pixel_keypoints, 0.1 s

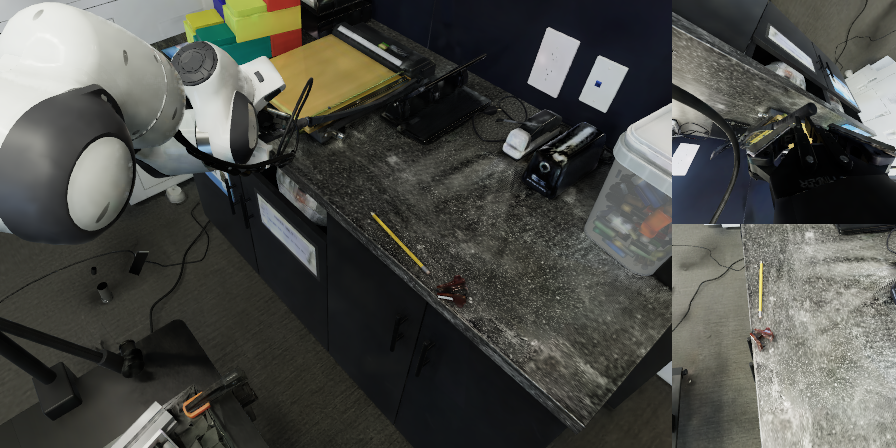R -143 -196 1008, 16 8 98, -97 -19 17, 14. Camera 763, 0 -65 -76

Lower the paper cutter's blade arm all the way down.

R413352515438378514426374512
